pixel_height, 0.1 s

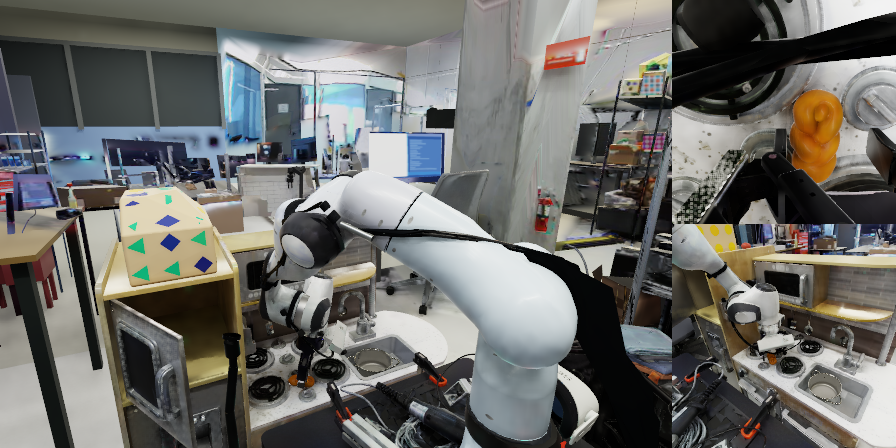R -99 741 947, -15 99 0, -12 -1 -99, 58. Camera 769, 0 26 97, 100 0 0

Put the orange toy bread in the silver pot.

R303380018501501501498
